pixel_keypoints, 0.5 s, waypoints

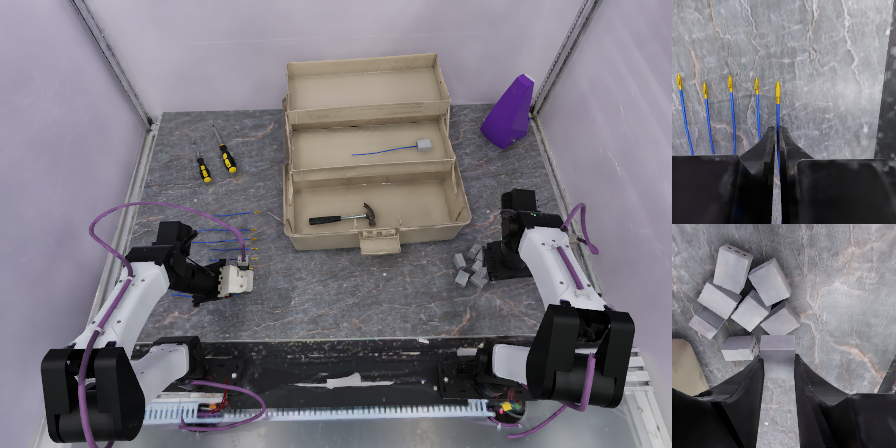R 340 102 932, 26 37 89, 4 92 -40, 24. L -232 151 936, 60 30 74, 1 92 -38, 1. Camera 943, -2 -50 -86

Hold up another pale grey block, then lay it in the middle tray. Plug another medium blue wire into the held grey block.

R653545492645561491647575501 L358579494406602492406592490
